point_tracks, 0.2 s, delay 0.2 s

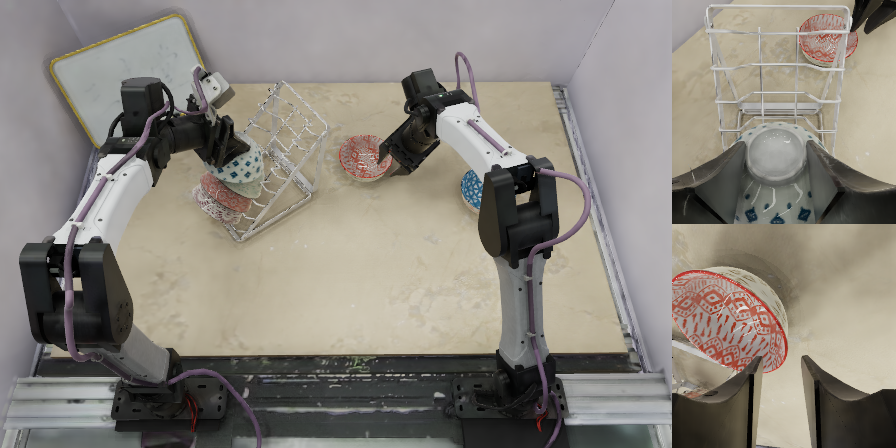R 115 -126 1082, -20 19 96, 70 72 1, 31. L -184 -162 936, 71 -31 64, 63 68 -37, 48. Camera 963, 1 -48 -87
0: (408.5, 146.2, 0.966)
1: (381.4, 156.6, 1.082)
2: (397.9, 173.5, 1.082)
10: (178.0, 150.6, 0.859)
11: (247.0, 148.1, 0.923)
12: (226.7, 125.5, 0.948)

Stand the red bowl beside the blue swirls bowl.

0: (402.7, 152.2, 0.990)
1: (376.8, 162.1, 1.106)
2: (393.0, 178.7, 1.106)
10: (186.4, 154.1, 0.874)
11: (246.2, 146.2, 0.950)
12: (238.8, 138.2, 0.959)
